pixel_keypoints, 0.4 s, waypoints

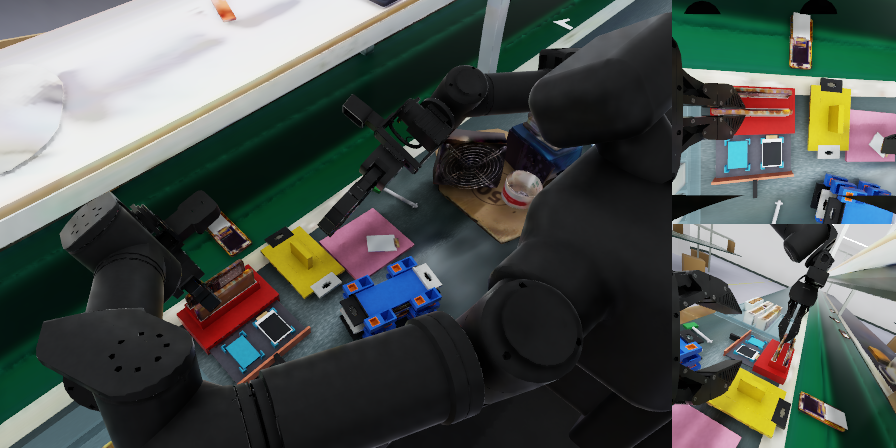R -19 11 914, -67 74 -4, 1 7 100, 72. L -220 133 911, 19 48 86, 68 56 -46, 9. Camera 862, 0 -64 -77

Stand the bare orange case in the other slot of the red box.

R535434500488507497490511503 L347576506380622507373612503
